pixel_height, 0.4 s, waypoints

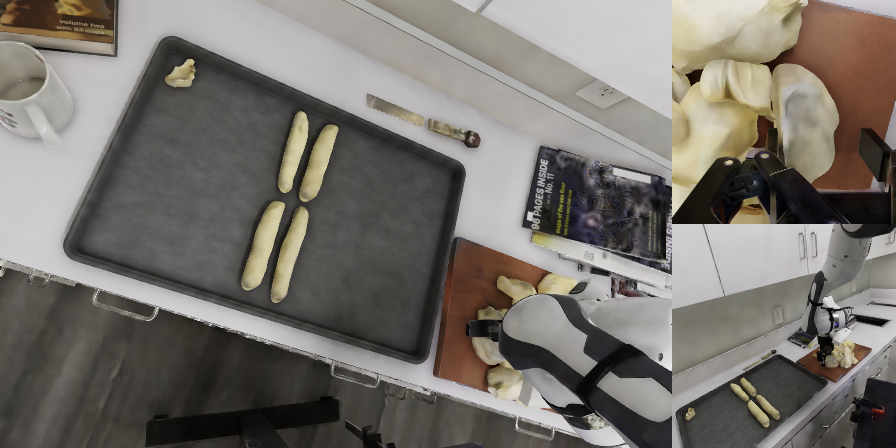R 505 672 -23, 0 100 -2, -100 1 10, 64. Camera 724, 31 93 21, 95 -32 0

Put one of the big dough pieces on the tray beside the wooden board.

R484330038502498500499
